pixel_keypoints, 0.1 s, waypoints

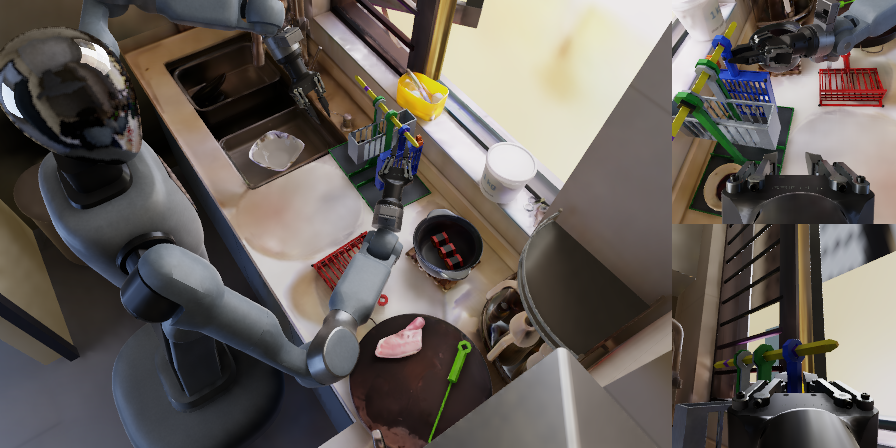R 175 -219 1281, 20 -95 22, 98 18 -12, 18. L -35 -288 1315, 47 76 45, -75 61 -26, 34. Camera 1413, 0 -54 -84

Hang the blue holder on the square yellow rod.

R558439499556373500576378499 L466285499480354499497335500
